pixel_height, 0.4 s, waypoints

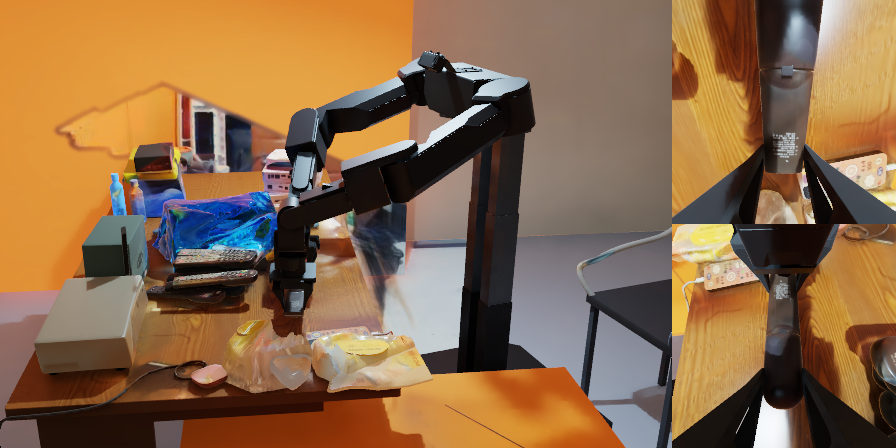R -92 754 1712, -1 74 -67, -100 1 2, 41. L -95 767 1575, 0 99 15, 100 0 0, 43. Camera 816, 0 34 94, 100 0 0

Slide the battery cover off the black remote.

R298273062500500500484 L294306049500500500483
